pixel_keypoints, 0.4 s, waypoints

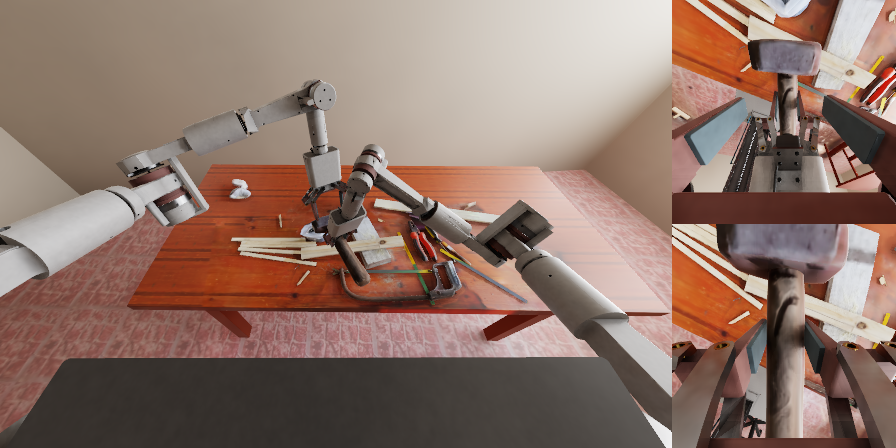R 6 52 716, -12 41 90, 89 -36 28, 36. L -16 -28 675, 11 79 60, 89 -35 29, 78. Base. Camera 768, 0 -64 -77

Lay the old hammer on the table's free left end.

R506493477497520488503516474 B500500500
